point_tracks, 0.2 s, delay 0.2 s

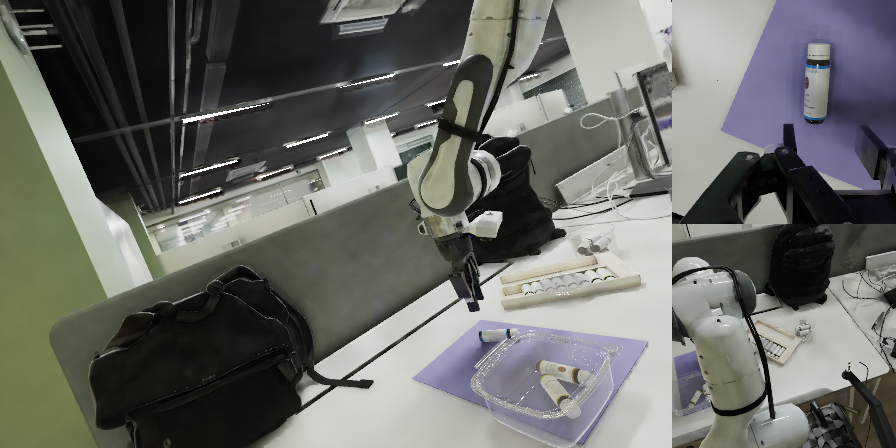R 311 172 735, 37 93 7, -52 27 -81, 50. Camera 411, -37 -93 -6
0: (457.2, 251.6, 0.727)
1: (478.6, 294.4, 0.763)
2: (473.1, 308.9, 0.706)

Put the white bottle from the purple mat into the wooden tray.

0: (456.7, 253.9, 0.731)
1: (478.0, 296.8, 0.766)
2: (472.4, 310.9, 0.710)
